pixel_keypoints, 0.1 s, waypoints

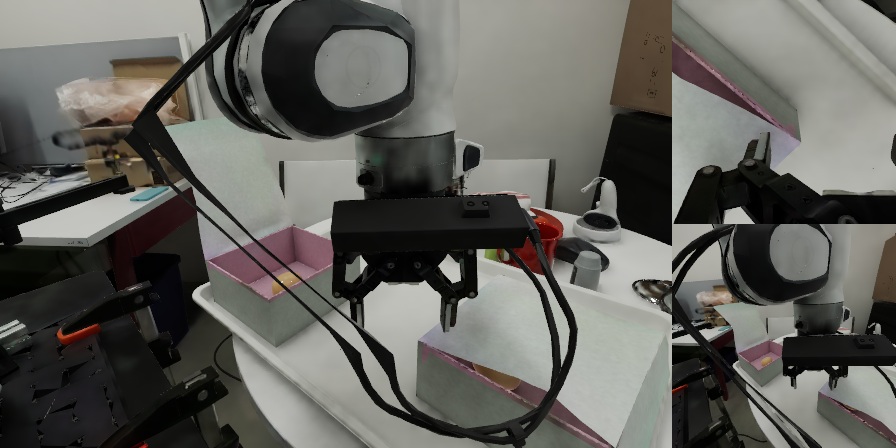R 73 114 407, 6 93 37, -99 2 11, 82. Camera 390, -6 -92 -39

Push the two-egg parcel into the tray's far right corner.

R588550385641728359534687446
